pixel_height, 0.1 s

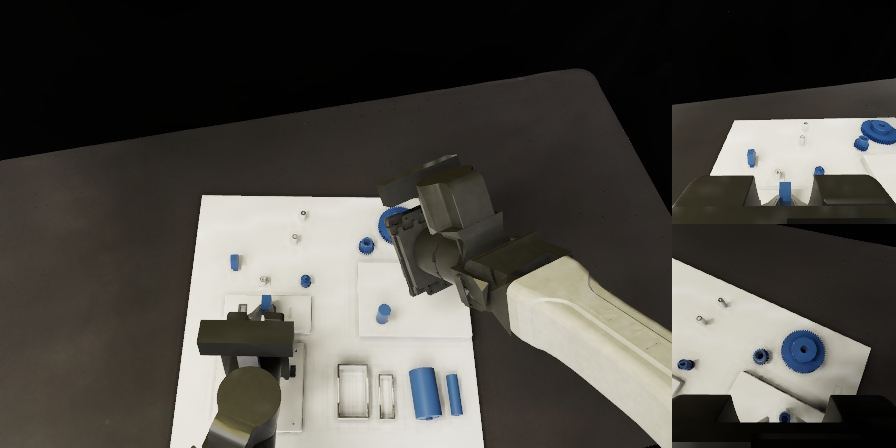R 123 682 287, -25 81 53, 90 -1 44, 25. L -72 691 227, 1 24 97, 100 0 -1, 10. Camera 744, 2 89 46, 100 -3 0

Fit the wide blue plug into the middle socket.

R418273060499500500501 L265315054500500500490
